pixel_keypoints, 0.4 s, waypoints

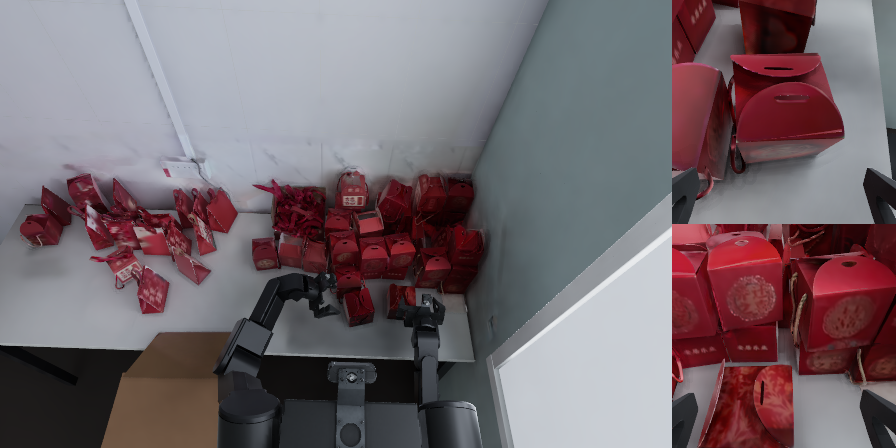R 267 248 1305, 4 -55 83, 100 6 0, 99. L -3 256 1362, 76 36 54, 12 74 -66, 99. Camera 1385, 2 -57 -82

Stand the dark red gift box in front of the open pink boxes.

R587655500564612500598615500 L481605514510641513505597513
